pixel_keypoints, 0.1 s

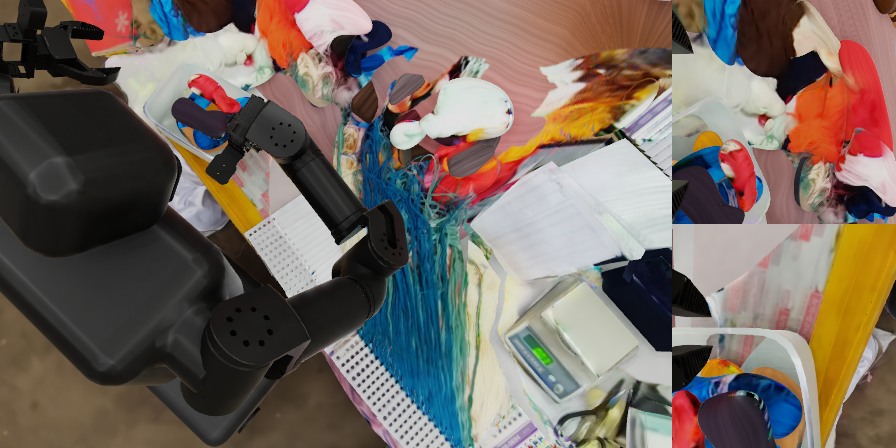R -197 -201 1085, -16 -6 98, -80 -57 -17, 23. L -474 -369 1011, 70 -22 68, 46 86 -20, 94. Camera 1116, 0 -25 -97

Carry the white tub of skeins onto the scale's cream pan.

R416366515423382513410368513
